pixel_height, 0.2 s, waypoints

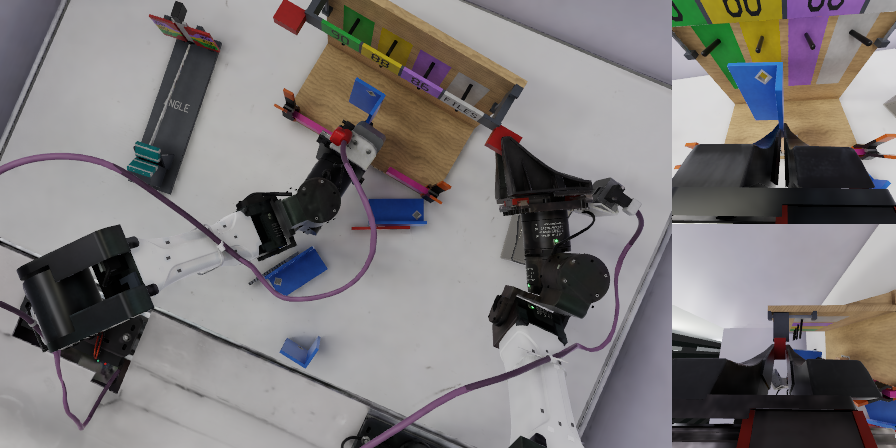R 231 652 123, -8 0 100, -1 100 0, 18. L 47 763 178, 53 18 83, 84 4 -54, 5. Camera 865, 0 100 3, 100 0 0

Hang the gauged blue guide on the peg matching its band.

R511147213500500499500 L371110108501500494495
